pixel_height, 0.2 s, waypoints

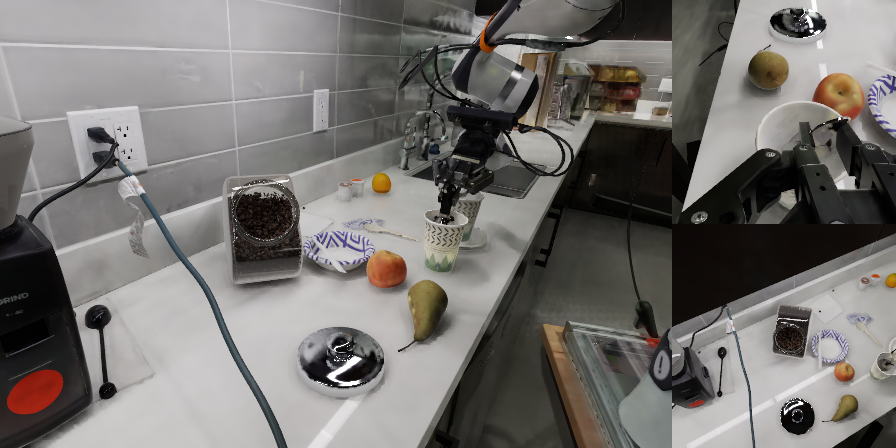R 240 265 767, -48 52 -71, -84 -4 54, 24. Camera 413, 1 40 92, 100 -3 0

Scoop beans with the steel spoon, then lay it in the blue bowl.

R452178190509501489476
